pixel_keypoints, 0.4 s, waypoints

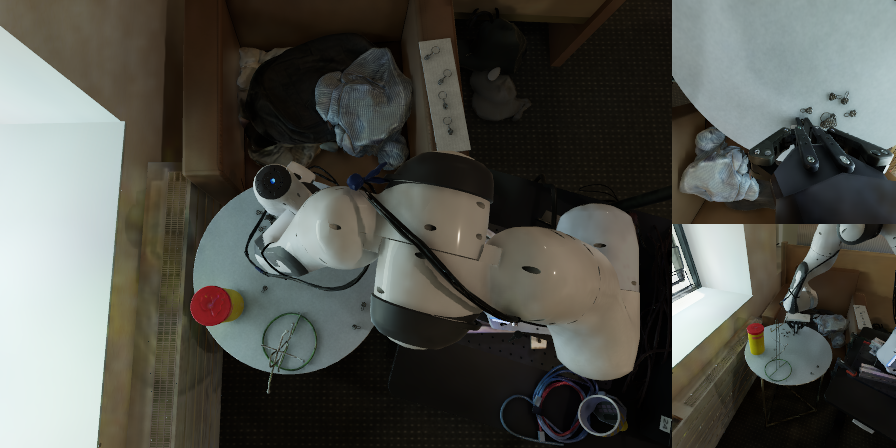R -116 -24 1100, 0 16 99, -98 20 -3, 11. Camera 1011, 0 -15 -99

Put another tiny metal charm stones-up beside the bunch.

R451473498460486498453488498
